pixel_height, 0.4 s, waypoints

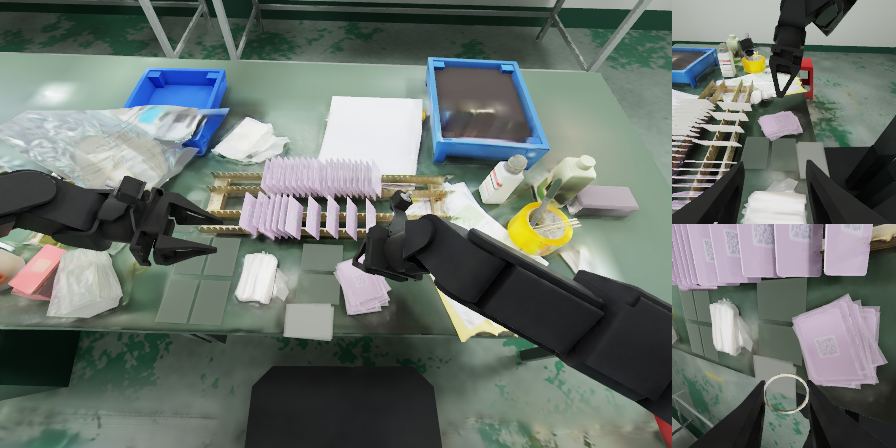R 51 495 203, -51 85 17, 85 52 -4, 31. L -190 407 213, 95 30 -1, 0 -1 -100, 45. Base. Camera 618, 0 87 50, 100 0 0

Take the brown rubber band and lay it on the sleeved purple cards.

R367269115501498471495 L211235212500500500501
